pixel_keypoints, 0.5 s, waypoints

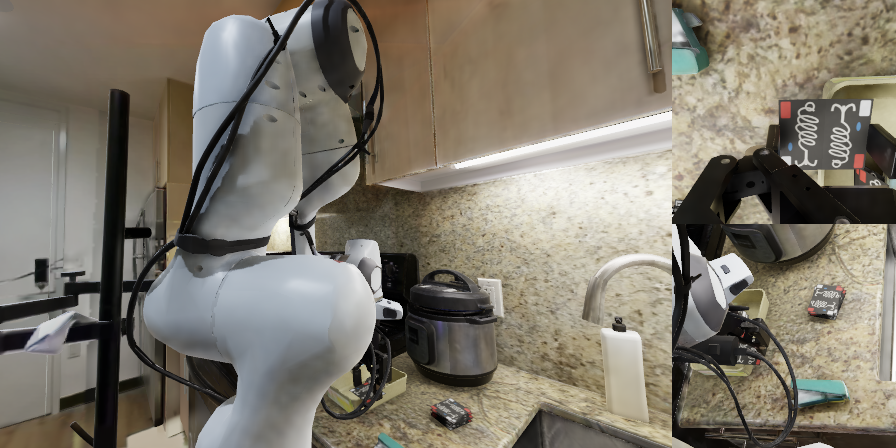R 72 383 623, 4 100 -6, -58 7 82, 64. Camera 404, -4 -100 6

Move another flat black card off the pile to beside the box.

R528669502541758508519738495
